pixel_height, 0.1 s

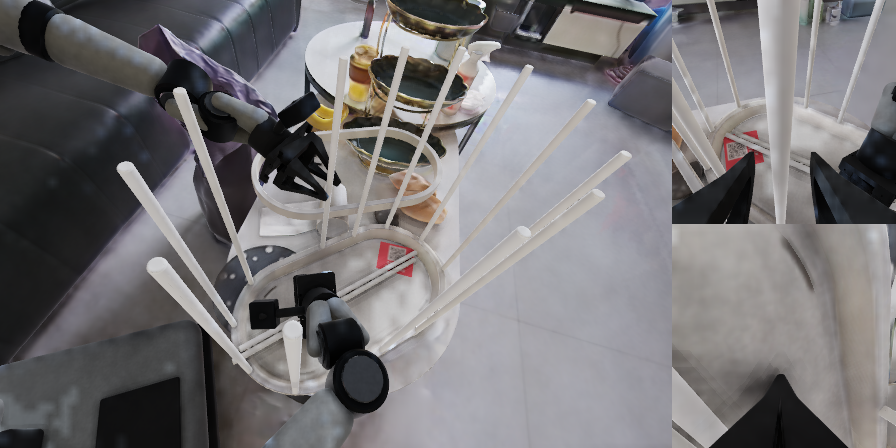R 4 548 211, -22 83 51, -15 -54 83, 0. L 25 346 311, 81 34 -48, -50 0 -86, 35. Camera 565, 9 82 57, 99 -11 0

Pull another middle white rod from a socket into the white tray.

R306297011498499500500 L329186218500501499471
